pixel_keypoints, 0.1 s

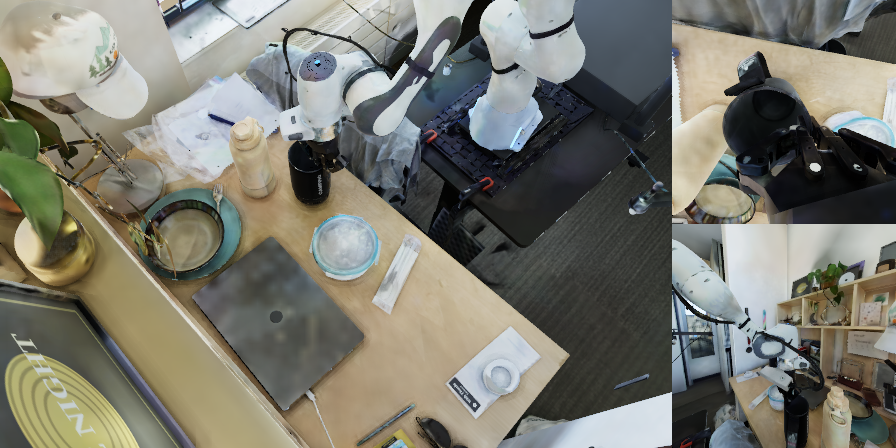R -28 -132 1254, 1 46 89, 80 53 -28, 7. Camera 1219, -1 -45 -89

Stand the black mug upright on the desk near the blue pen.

R487358466485401468492407470
